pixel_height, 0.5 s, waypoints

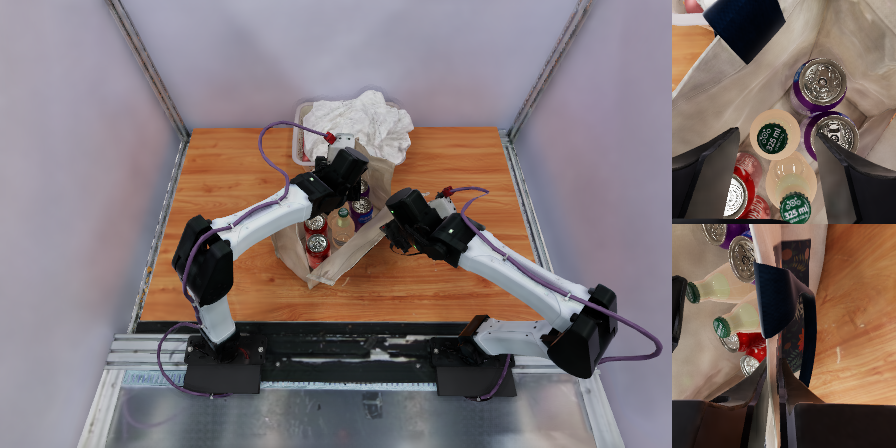R 109 766 430, -14 74 66, 57 61 -56, 5. L -4 775 564, 7 60 80, 100 0 -9, 60. Camera 970, -1 87 50, 100 2 0

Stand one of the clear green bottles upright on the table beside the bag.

R387229205500500500495 L338193163500500500499
